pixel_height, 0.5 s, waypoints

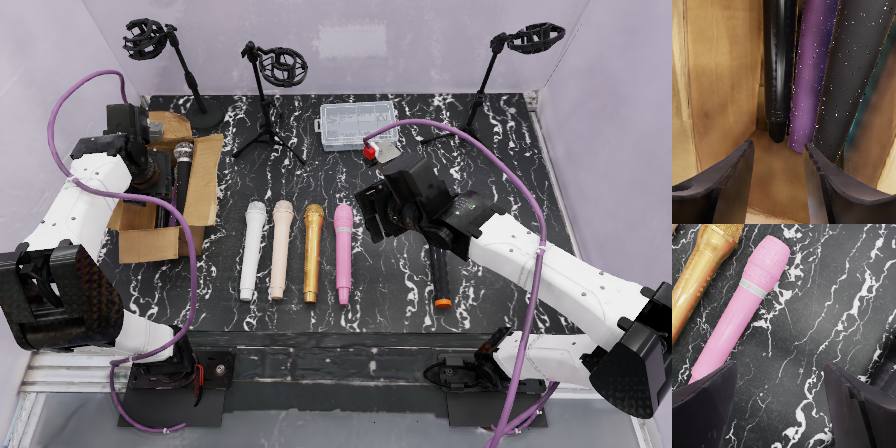R 77 663 391, -37 70 62, 86 0 51, 61. L -394 691 452, -27 88 40, 96 23 15, 36. Camera 834, -1 87 49, 100 2 0

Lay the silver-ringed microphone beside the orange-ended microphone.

R381216170500500500501 L159223048504504500499
